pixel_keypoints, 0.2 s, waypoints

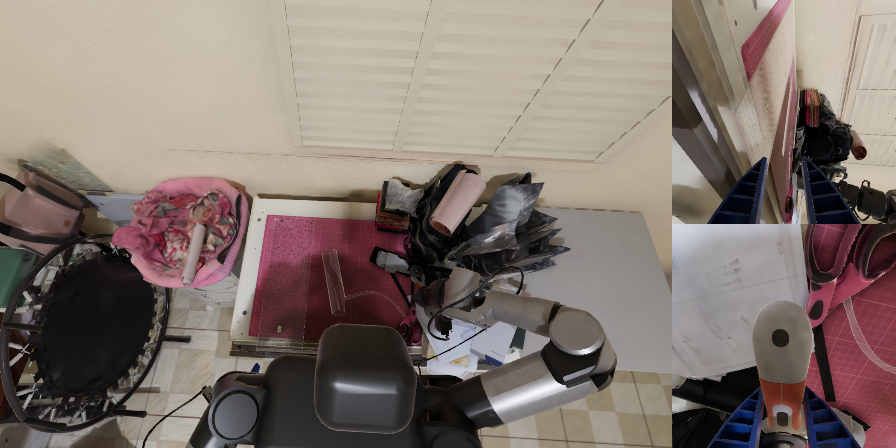R 288 227 1093, -4 22 98, -98 17 -7, 28. L -241 444 1029, 37 -78 51, 6 -53 -84, 27. Camera 1173, 1 -42 -91

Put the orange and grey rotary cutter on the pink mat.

R576607501569607500564608502 L402778500421714496423718504
